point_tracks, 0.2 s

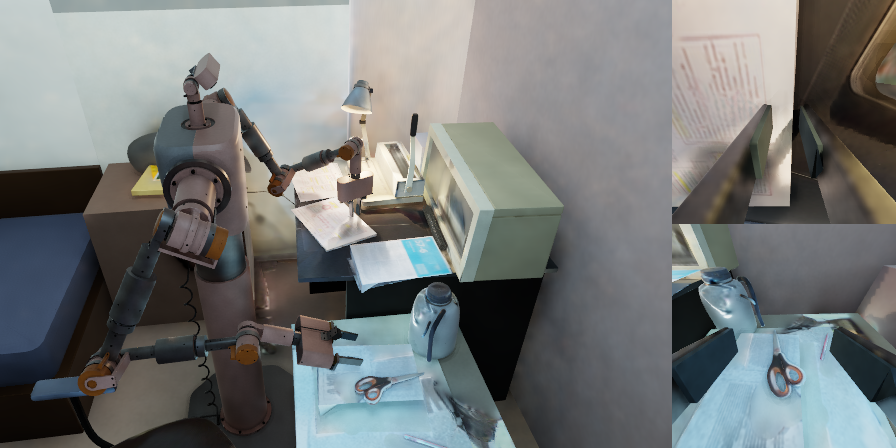R 50 331 1318, 92 24 30, 12 57 -81, 78. L 73 -45 1930, 1 83 56, 88 -28 39, 22. Camera 1071, 0 -83 -56
0: (312.4, 341.4, 1.282)
1: (352.2, 335.0, 1.358)
2: (357.8, 363.6, 1.278)
10: (355.3, 185.5, 1.863)
11: (359.5, 210.9, 1.939)
12: (350.2, 213.9, 1.922)

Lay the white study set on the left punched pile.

0: (312.4, 341.4, 1.282)
1: (352.2, 335.1, 1.358)
2: (357.8, 363.6, 1.278)
10: (355.3, 185.5, 1.863)
11: (358.8, 211.2, 1.937)
12: (350.9, 213.7, 1.923)
